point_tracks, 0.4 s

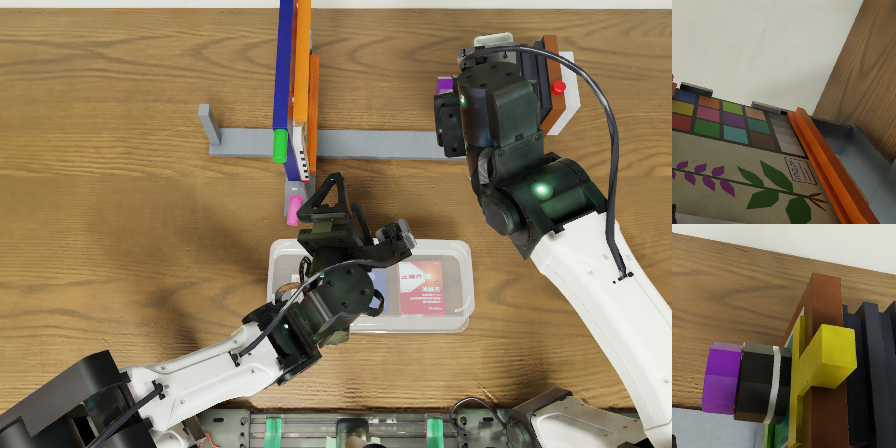R 180 -160 696, 11 -61 79, 98 -9 -20, 67. L 11 -37 751, 13 -87 47, 36 49 79, 69. Camera 890, 1 -33 -94
0: (492.2, 142.2, 0.601)
1: (445.9, 99.3, 0.705)
2: (518.2, 89.9, 0.687)
10: (332.3, 278.4, 0.694)
11: (355.6, 213.0, 0.787)
12: (331.9, 177.7, 0.716)

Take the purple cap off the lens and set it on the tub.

0: (468.2, 157.9, 0.619)
1: (444.1, 115.5, 0.727)
2: (513.2, 98.5, 0.687)
10: (306.0, 304.3, 0.679)
11: (329.6, 233.2, 0.771)
12: (287.2, 204.3, 0.709)
